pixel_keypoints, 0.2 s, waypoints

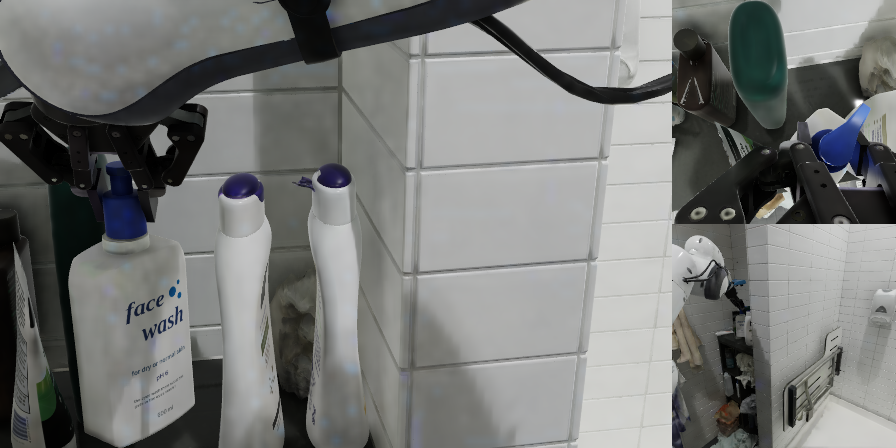R -152 -16 704, 0 61 79, 100 1 -2, 31. Camera 459, 0 -93 -37

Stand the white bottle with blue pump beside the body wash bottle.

R255313505288481508314483506
